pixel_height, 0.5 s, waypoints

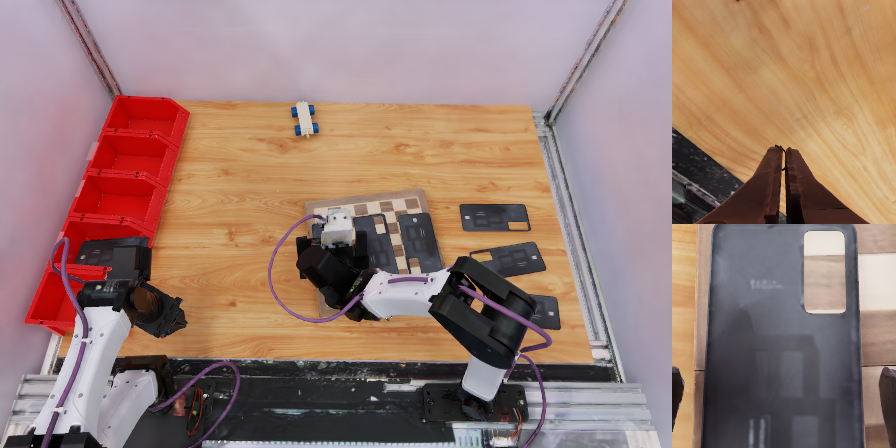R 1 938 454, -10 49 87, 99 0 11, 91. L -303 931 298, -1 97 24, 48 -21 85, 2. Camera 992, 1 87 49, 100 -1 0

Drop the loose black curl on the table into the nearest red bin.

R331253054500500500501 L136303128514557522498
